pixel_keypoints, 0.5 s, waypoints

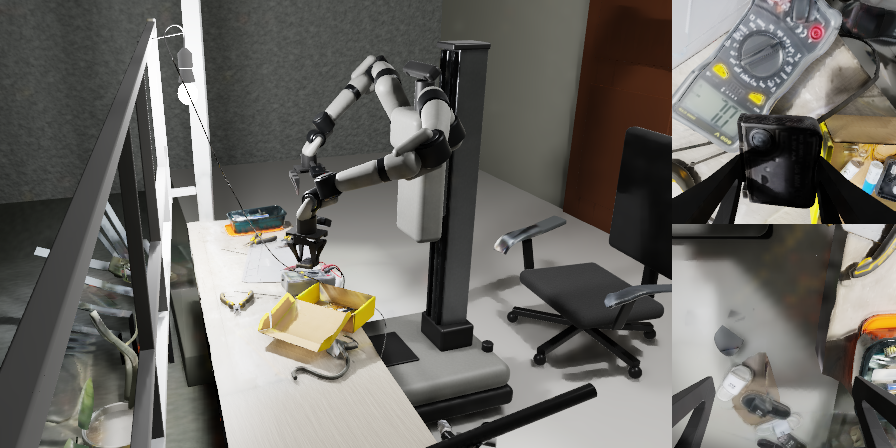R -94 -122 2307, 2 94 33, -94 13 -32, 89. L -80 104 1794, 1 94 35, 88 16 -44, 46. Camera 816, 0 -94 -34

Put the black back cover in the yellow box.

R473402500488447500460452500 L481521448490586450473579449
